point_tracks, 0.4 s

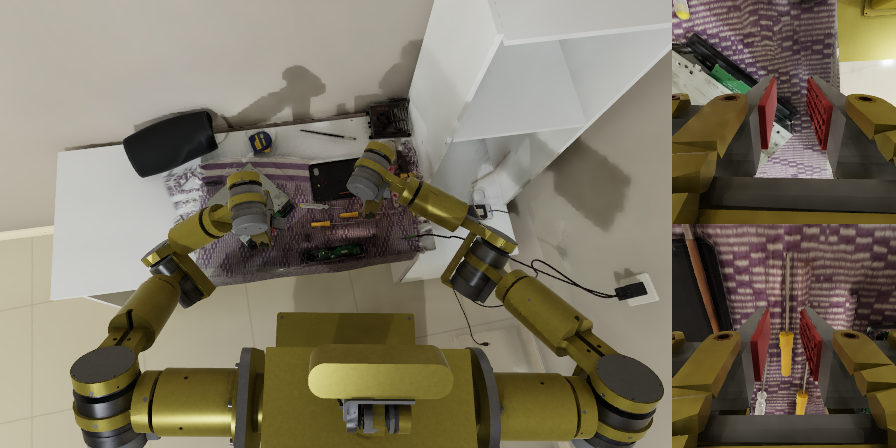R 83 -43 1270, -2 29 96, 10 95 -29, 23. L -171 30 1177, -1 31 95, -6 95 -31, 22. Camera 1241, 1 -30 -95
0: (369.8, 193.1, 1.155)
1: (365.0, 201.2, 1.276)
2: (366.9, 215.9, 1.264)
10: (262.6, 221.0, 1.062)
11: (268.6, 243.6, 1.170)
12: (270.4, 227.8, 1.183)

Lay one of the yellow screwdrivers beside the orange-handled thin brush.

0: (370.3, 194.5, 1.163)
1: (365.8, 203.9, 1.283)
2: (367.2, 215.9, 1.272)
10: (262.6, 221.0, 1.062)
11: (268.6, 243.8, 1.170)
12: (270.4, 227.5, 1.183)
